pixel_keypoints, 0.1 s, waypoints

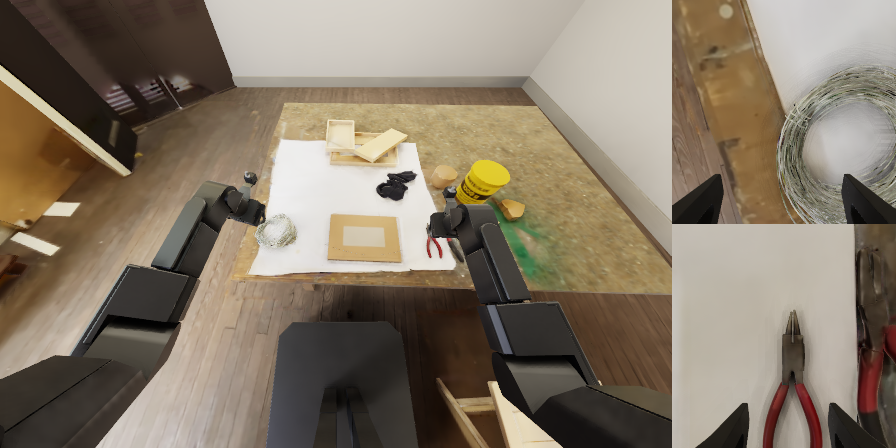R 318 19 632, 0 21 98, 100 1 -1, 43. L -260 -22 634, 8 27 96, 96 25 -15, 65. Base. Camera 617, 0 -50 -86

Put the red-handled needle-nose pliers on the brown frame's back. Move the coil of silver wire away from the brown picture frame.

R622492526589507520611506521 L398474525432499520406487523 B500500500
